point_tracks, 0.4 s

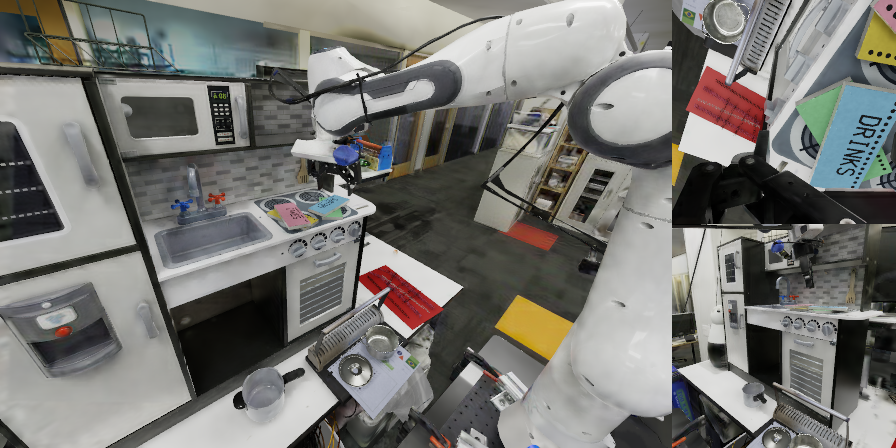R -3 -92 768, 5 76 65, -92 -23 33, 87. Camera 907, 6 -87 -48
0: (332.9, 152.7, 0.690)
1: (352.7, 195.4, 0.750)
2: (318.3, 188.3, 0.786)

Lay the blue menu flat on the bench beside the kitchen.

0: (321.3, 154.9, 0.722)
1: (342.3, 195.5, 0.779)
2: (312.2, 187.1, 0.826)
